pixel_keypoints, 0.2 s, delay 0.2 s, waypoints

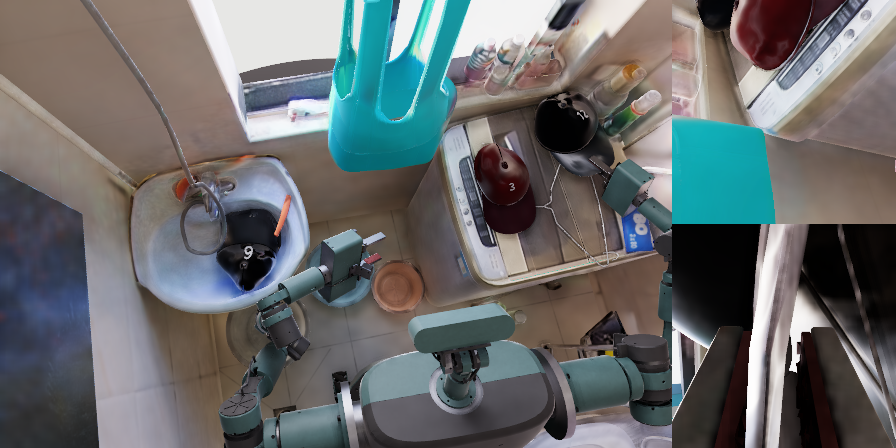R 687 -163 1260, -49 -70 53, 22 49 84, 9. L 91 54 1055, 79 -34 51, -8 76 64, 54. Camera 2127, 0 -24 -97

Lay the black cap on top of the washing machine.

R791453502756406507754414501 L498567500538555502543515499
